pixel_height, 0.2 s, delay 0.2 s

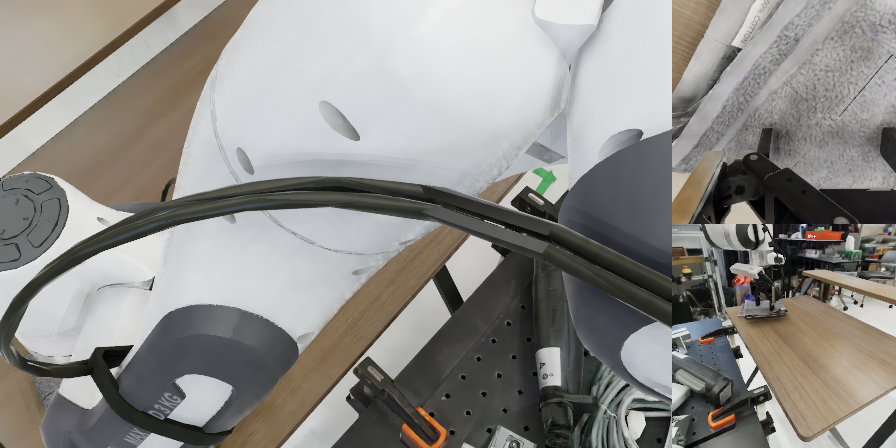R -203 760 232, -2 100 1, -32 0 -95, 79. Camera 781, 0 88 48, 100 0 0

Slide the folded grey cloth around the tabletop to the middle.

R077326013501501496499
